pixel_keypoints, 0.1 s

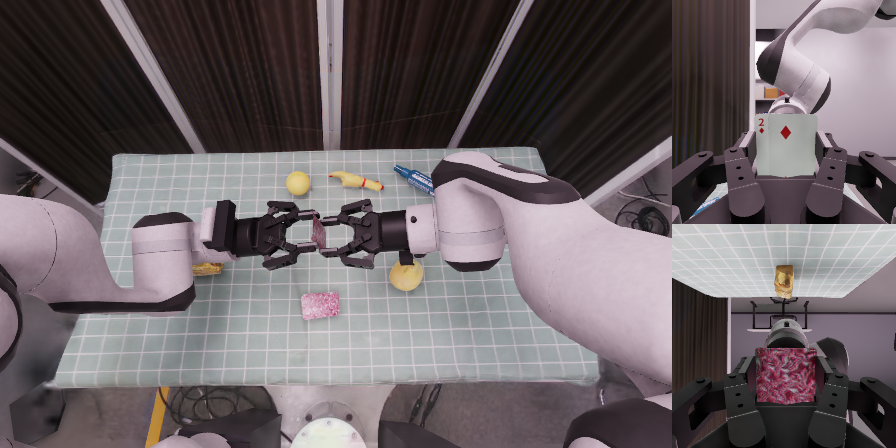R -16 25 730, -97 9 24, -1 92 -39, 51. L -47 12 699, 97 -11 -24, 0 92 -39, 51. Camera 894, 0 -39 -92

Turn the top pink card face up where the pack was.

R552516520490501496490540505 L414514476476529499476489490
